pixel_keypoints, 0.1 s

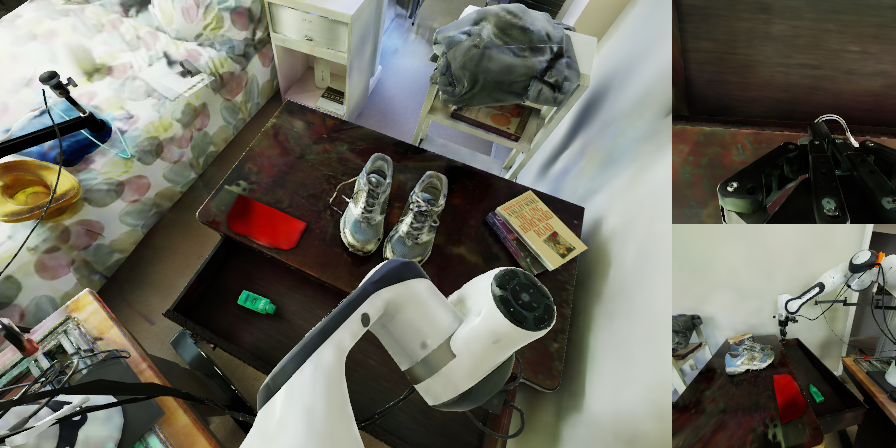R 199 229 634, 2 44 90, -93 -33 18, 3. Camera 709, 1 -46 -89

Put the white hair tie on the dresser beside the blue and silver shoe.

R617638477601658481593652479
